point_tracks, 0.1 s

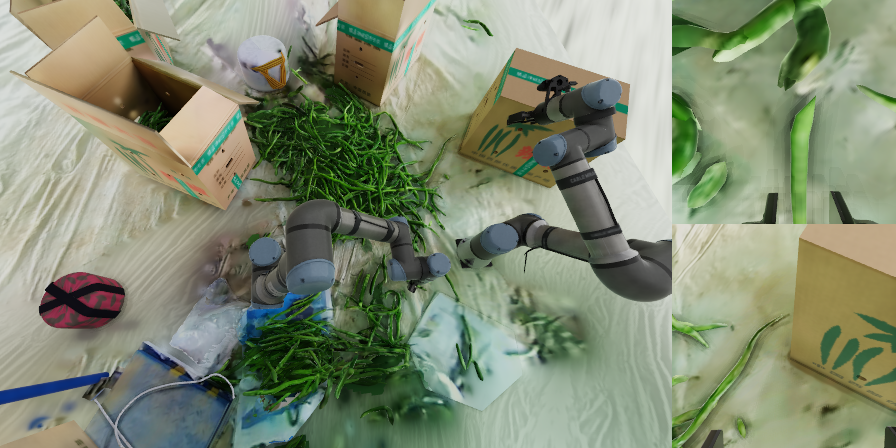R 682 -379 1007, -4 -13 99, 100 -4 4, 88. L 327 242 1167, -2 36 93, 50 -80 33, 32. Camera 1208, 3 -37 -93
0: (545.3, 113.3, 0.888)
1: (505.1, 122.5, 1.005)
2: (533.3, 121.8, 1.009)
10: (420.7, 274.9, 1.056)
11: (414.4, 274.9, 1.176)
12: (409.4, 285.5, 1.159)

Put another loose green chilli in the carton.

10: (419.1, 276.1, 1.073)
11: (412.9, 276.0, 1.193)
12: (408.0, 286.3, 1.176)
